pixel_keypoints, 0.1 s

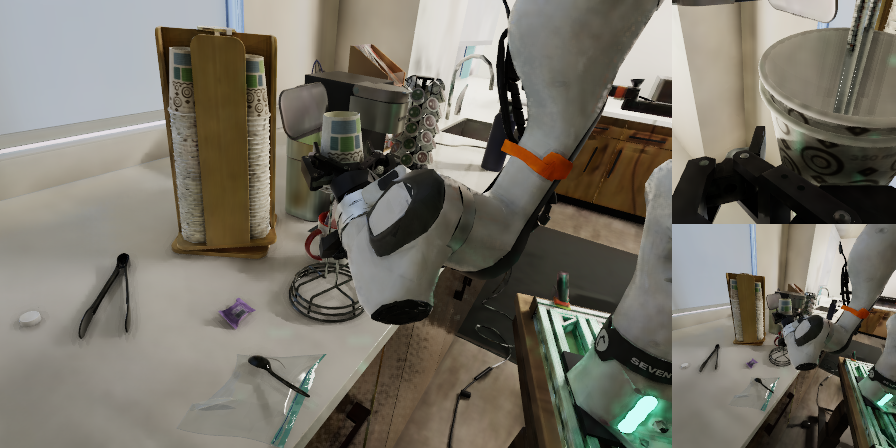R 10 -136 679, -18 -69 70, -98 6 -19, 89. Camera 521, 9 -87 -48

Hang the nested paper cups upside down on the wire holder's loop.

R524456461539386467476389465
